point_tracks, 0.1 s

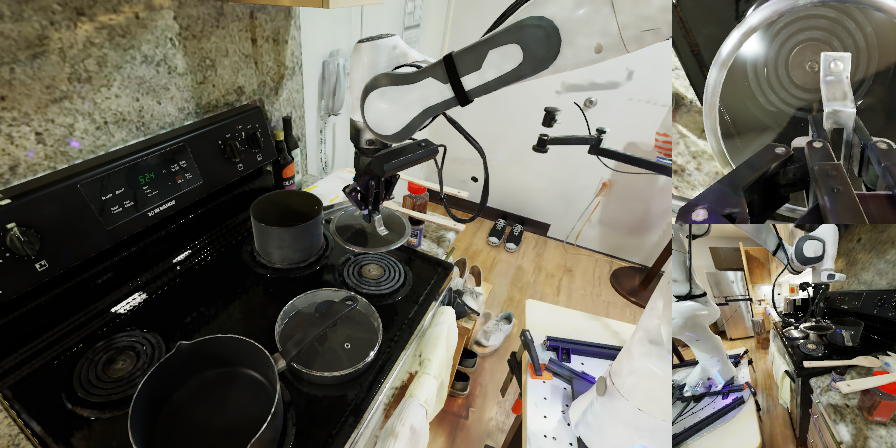R 75 -19 796, 3 82 57, -81 35 -46, 19. Camera 652, 0 -82 -57
0: (372.3, 163.9, 0.728)
1: (377.9, 211.9, 0.805)
2: (364.1, 218.0, 0.787)

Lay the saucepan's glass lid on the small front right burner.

0: (379.7, 182.8, 0.741)
1: (380.0, 230.2, 0.813)
2: (372.9, 233.3, 0.803)
